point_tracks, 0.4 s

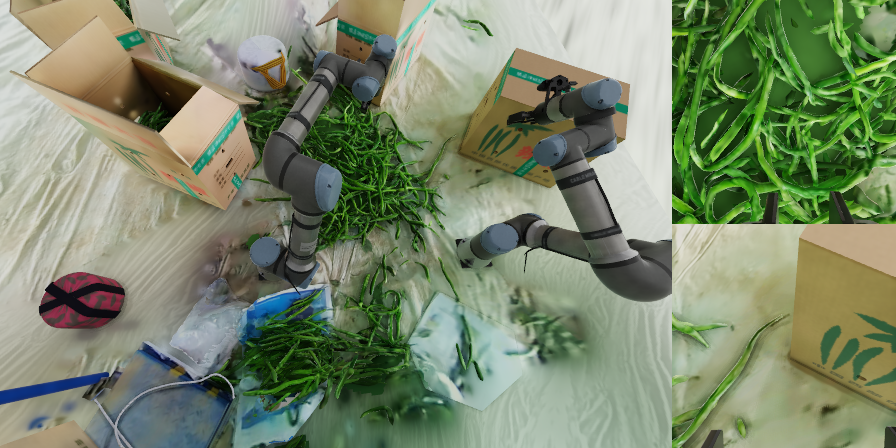R 682 -379 1007, -4 -13 99, 100 -4 4, 88. L 122 -488 1137, -10 19 98, 36 -91 21, 32. Camera 1208, 3 -37 -93
0: (545.3, 113.3, 0.888)
1: (505.1, 122.5, 1.005)
2: (533.3, 121.8, 1.009)
10: (371.3, 88.2, 1.020)
11: (367.0, 102.5, 1.142)
12: (362.8, 112.8, 1.131)

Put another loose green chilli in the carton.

10: (385.3, 100.2, 1.022)
11: (380.7, 113.7, 1.145)
12: (375.8, 123.6, 1.134)
